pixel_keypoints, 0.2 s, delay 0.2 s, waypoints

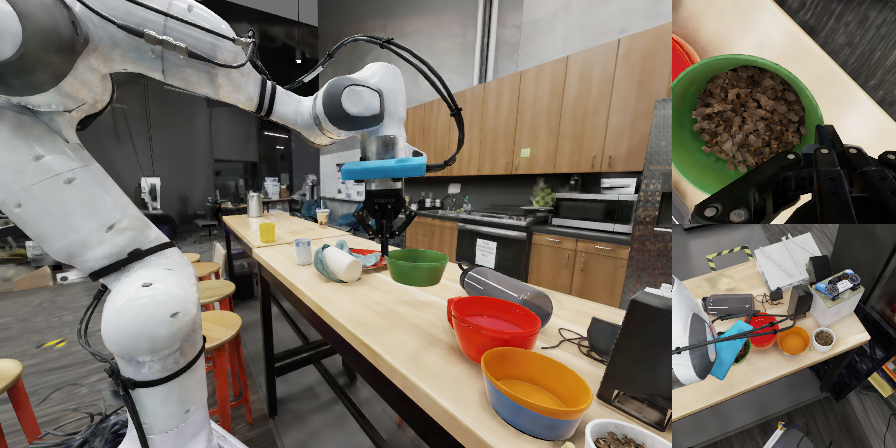R 99 54 544, 4 99 12, -95 0 30, 3. Camera 320, -3 -99 -15

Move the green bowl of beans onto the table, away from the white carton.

R512482688515555692509554687
